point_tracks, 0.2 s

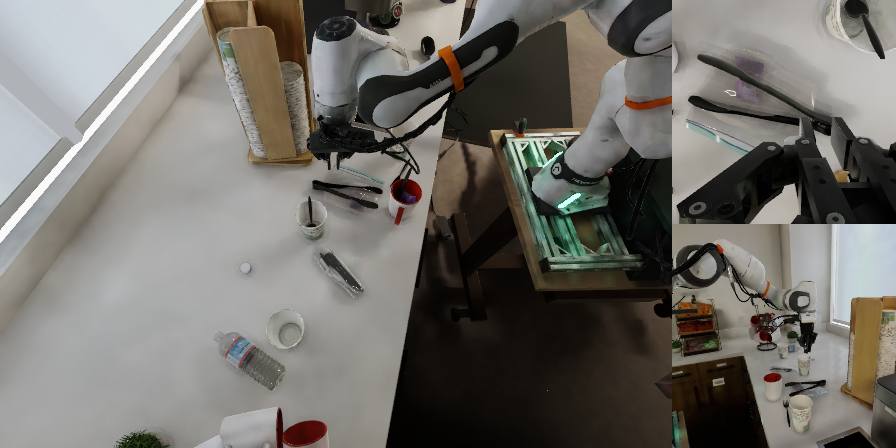R -6 -157 816, -2 50 87, -100 6 -6, 20. Camera 857, 0 -45 -89
0: (334.2, 129.0, 0.712)
1: (341.1, 163.6, 0.817)
2: (326.0, 164.4, 0.815)

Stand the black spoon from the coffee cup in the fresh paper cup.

0: (319.6, 142.7, 0.707)
1: (329.6, 173.5, 0.815)
2: (314.2, 174.8, 0.814)
